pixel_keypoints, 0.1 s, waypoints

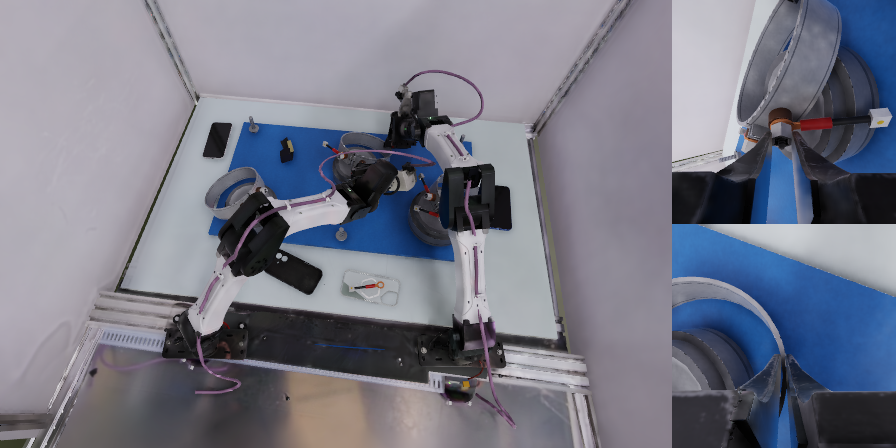R 159 -247 1122, -42 -18 89, 91 -8 41, 5. L 75 -154 1013, 20 -57 80, 29 81 51, 15. Camera 937, -1 -47 -88

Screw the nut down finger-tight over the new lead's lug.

R575378500550379501554379498 L523450504527419498528409503
